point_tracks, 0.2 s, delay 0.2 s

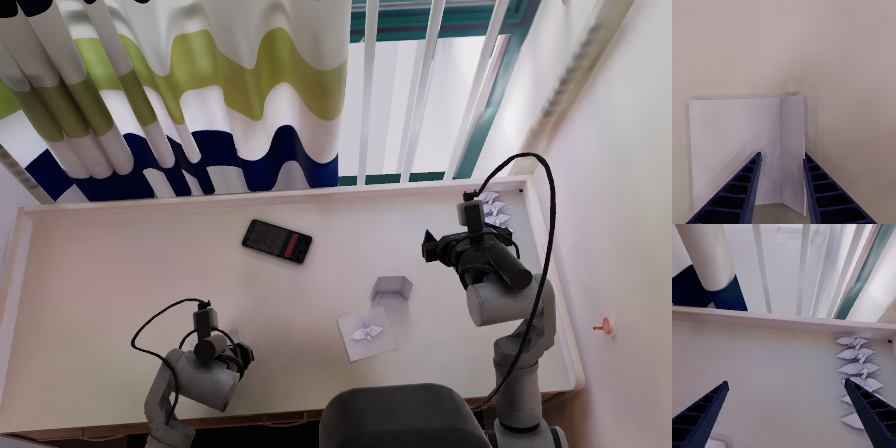R 235 7 1153, -16 -45 88, 98 -19 8, 103. L -221 279 1218, 1 5 100, 96 -27 0, 39. Camera 1228, -1 -45 -89
0: (476.0, 257.4, 1.047)
1: (423.9, 233.3, 1.148)
2: (483.4, 221.7, 1.158)
10: (219.0, 367.6, 1.098)
11: (244.6, 352.7, 1.218)
12: (217.8, 360.1, 1.218)

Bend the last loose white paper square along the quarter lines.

10: (198.5, 375.4, 1.092)
11: (240.0, 353.2, 1.201)
12: (209.7, 364.6, 1.217)
